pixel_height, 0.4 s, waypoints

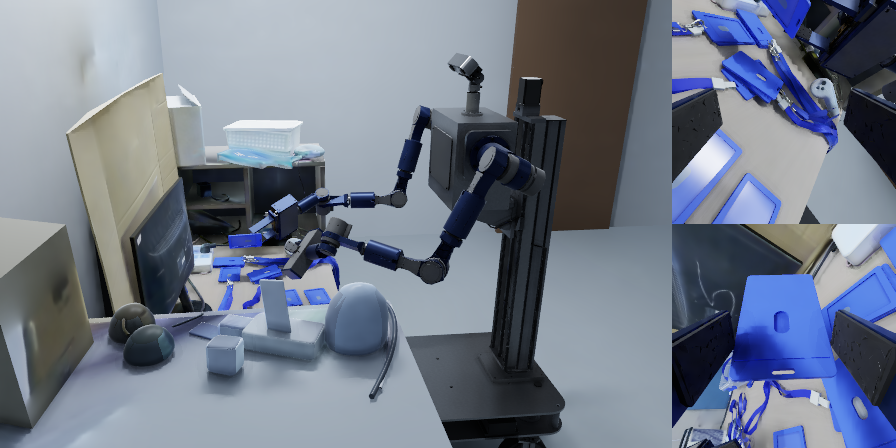R -277 733 1882, -75 32 -59, -4 86 52, 67. L -142 736 1714, -39 42 82, 54 -62 57, 85. Camera 869, 0 34 94, 100 0 0

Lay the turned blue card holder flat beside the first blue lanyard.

R262232165451499491489 L280246164532470481501
